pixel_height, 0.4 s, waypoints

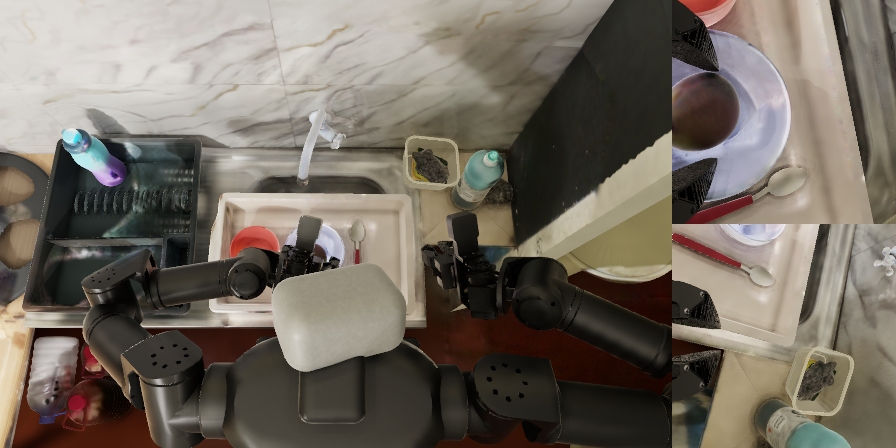R 209 1026 283, -14 82 55, 97 0 24, 21. L -66 1176 308, 13 87 47, 96 0 -27, 85. Camera 1215, -1 95 31, 100 1 0

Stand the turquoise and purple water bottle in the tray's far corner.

R435246189500500500502 L303244093504496500501
